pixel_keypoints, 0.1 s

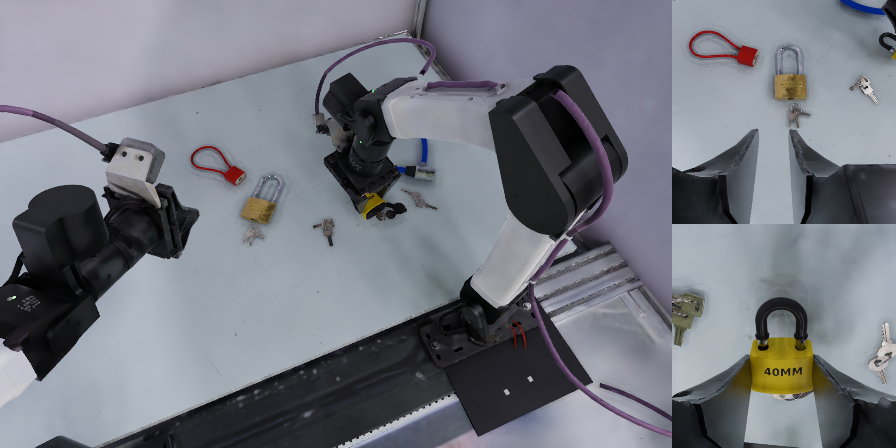R 58 -47 784, -12 32 94, 80 -53 28, 43. L -220 -20 606, 29 -58 76, 95 25 -18, 21. Camera 700, -1 -51 -86

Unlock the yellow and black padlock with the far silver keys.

R549437516535490516542482501 L293560500362486499335473500
